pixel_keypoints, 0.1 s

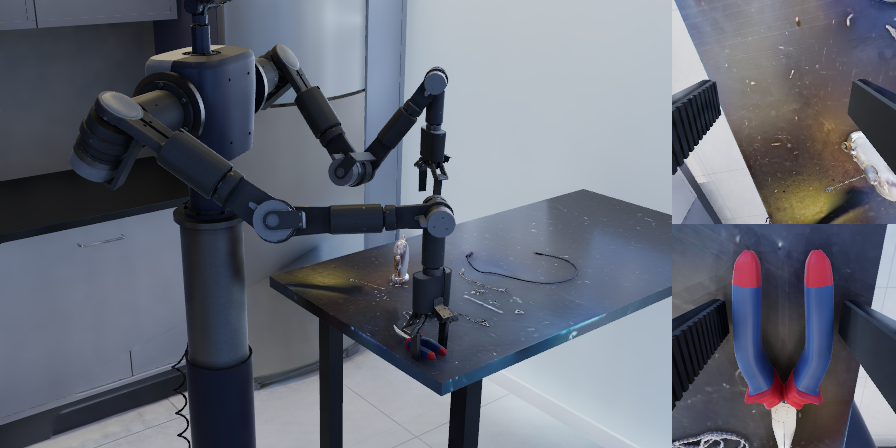R 204 282 1751, 0 94 35, -82 20 -53, 68. L 262 -79 2248, -2 93 37, 37 35 -86, 75. Camera 873, 0 -94 -34

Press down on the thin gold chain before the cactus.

R594617499609682500576700499 L595397500600465502586451498
